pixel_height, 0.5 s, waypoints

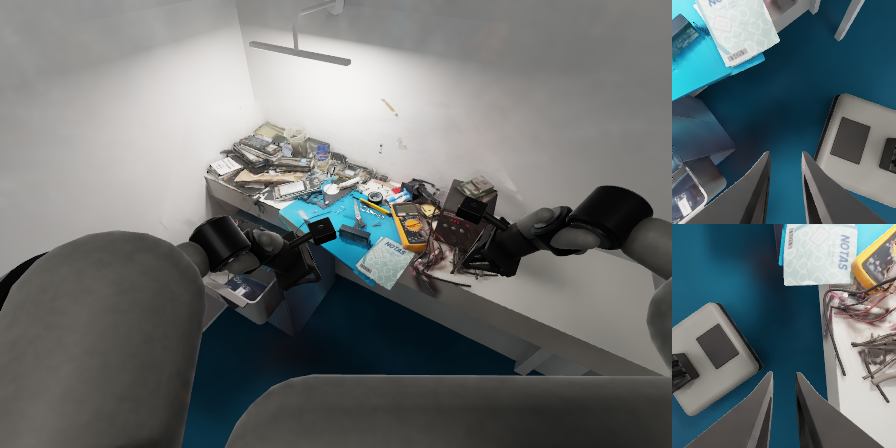R 267 478 367, -39 88 26, 57 1 82, 16. L -44 516 363, 53 82 20, 34 1 -94, 22. Base. Camera 680, 0 71 70, 100 0 0

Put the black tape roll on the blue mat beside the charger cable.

R469261202500500500501 L315274165500500500501 B524496500
